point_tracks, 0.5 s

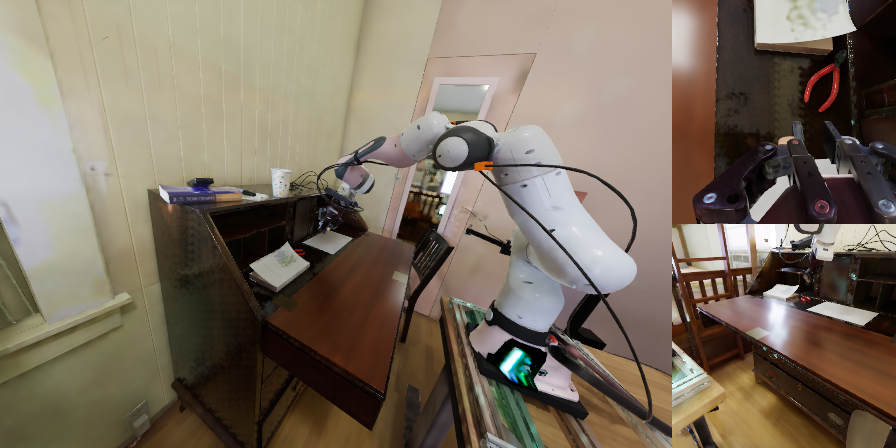R -64 28 881, -54 84 -5, -81 -51 29, 24. Camera 438, 16 -93 -32
0: (336.3, 208.6, 0.886)
1: (326.1, 232.4, 0.874)
2: (318.8, 227.6, 0.887)

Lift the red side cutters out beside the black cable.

0: (330.7, 211.8, 0.900)
1: (322.1, 235.8, 0.879)
2: (314.5, 231.6, 0.892)
